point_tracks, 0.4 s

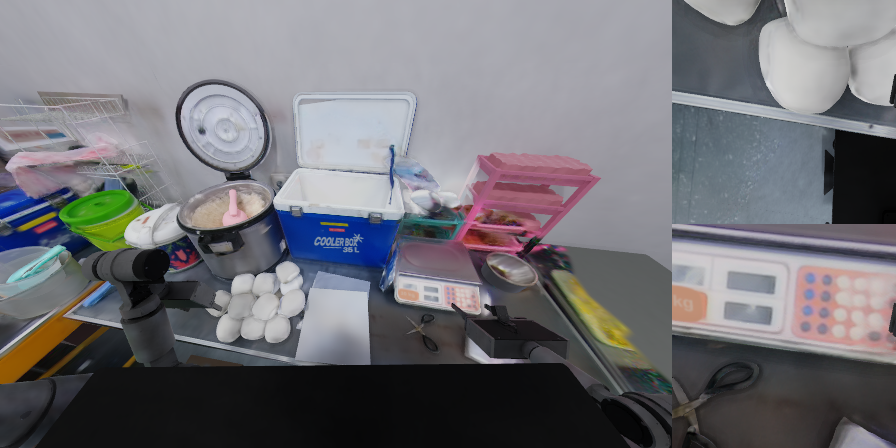R 406 250 562, 2 -6 100, 100 1 -2, 92. L -406 258 572, -2 60 80, 100 0 2, 92. Base. Camera 746, 0 -77 -64
0: (507.6, 333.2, 0.442)
1: (452.8, 307.2, 0.563)
2: (490.7, 307.7, 0.561)
10: (176.5, 297.1, 0.476)
11: (221.2, 308.4, 0.573)
12: (184.0, 308.7, 0.571)
base: (0.000, 0.000, 0.000)

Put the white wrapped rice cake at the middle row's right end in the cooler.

0: (507.7, 333.2, 0.442)
1: (452.8, 307.1, 0.563)
2: (490.7, 307.7, 0.561)
10: (176.5, 297.0, 0.476)
11: (221.2, 308.4, 0.573)
12: (183.9, 308.6, 0.571)
base: (0.015, -0.012, 0.008)
